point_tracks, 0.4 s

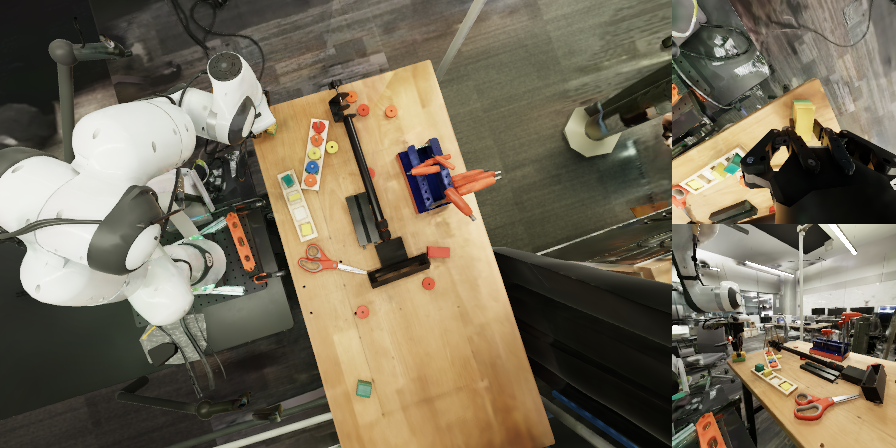R -210 -293 1053, 1 6 100, 25 -97 6, 31. Camera 1072, -1 -6 -100
0: (254.4, 108.5, 0.933)
1: (261.9, 132.5, 1.051)
2: (266.5, 115.8, 1.054)

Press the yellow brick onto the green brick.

0: (254.7, 108.8, 0.935)
1: (263.3, 128.5, 1.055)
2: (265.6, 120.2, 1.056)
